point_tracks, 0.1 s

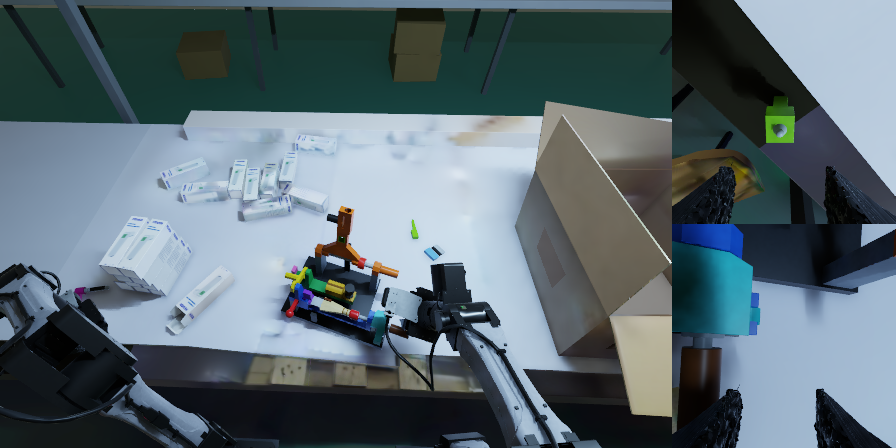R 165 206 797, -29 20 94, 29 -91 28, 38. L -549 262 782, 0 62 78, 68 -57 45, 46. Camera 872, -1 -62 -78
0: (436.1, 315.7, 0.685)
1: (404.0, 325.6, 0.789)
2: (409.9, 300.7, 0.805)
10: (61.6, 317.8, 0.688)
11: (109.0, 328.9, 0.797)
12: (79.8, 350.1, 0.767)

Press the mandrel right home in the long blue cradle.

0: (443.6, 331.3, 0.688)
1: (410.6, 342.7, 0.788)
2: (415.8, 317.8, 0.808)
10: (61.6, 317.8, 0.688)
11: (109.2, 328.8, 0.797)
12: (79.6, 350.2, 0.766)
